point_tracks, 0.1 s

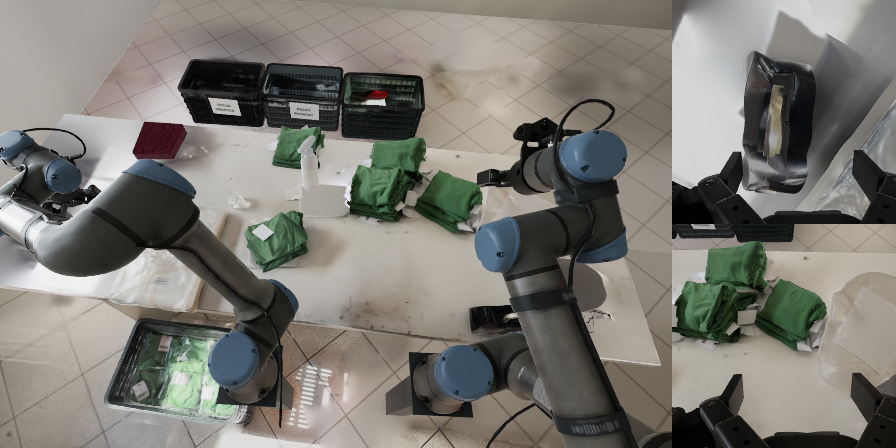R 383 -91 809, 3 2 100, 100 7 -3, 87. L -766 -29 1088, -1 52 85, 92 -34 22, 88. Camera 1865, 1 -52 -86
0: (528.7, 176.4, 0.689)
1: (478.5, 182.8, 0.811)
2: (525.3, 186.0, 0.807)
10: (64.1, 191.6, 0.985)
11: (107.5, 209.1, 1.099)
12: (70.4, 220.6, 1.076)

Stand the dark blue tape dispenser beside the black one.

0: (528.7, 176.4, 0.689)
1: (478.3, 182.8, 0.811)
2: (525.5, 186.0, 0.807)
10: (64.2, 195.1, 1.003)
11: (106.9, 212.0, 1.117)
12: (70.4, 223.4, 1.093)
